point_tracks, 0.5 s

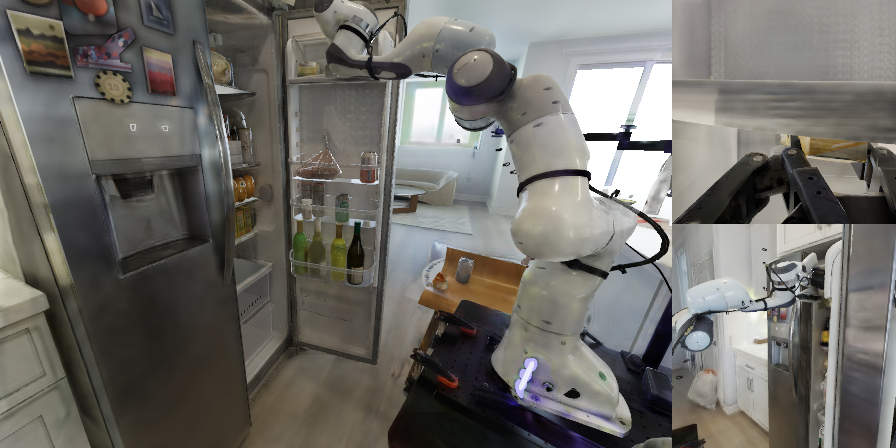R 90 -574 1036, 36 5 93, -92 -14 37, 37. Camera 1254, 2 -95 -30
0: (349.7, 53.7, 0.925)
1: (366.9, 73.2, 1.026)
2: (352.7, 74.1, 1.047)

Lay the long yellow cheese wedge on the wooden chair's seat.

0: (348.7, 38.3, 0.878)
1: (360.6, 60.3, 0.988)
2: (355.3, 60.6, 0.994)
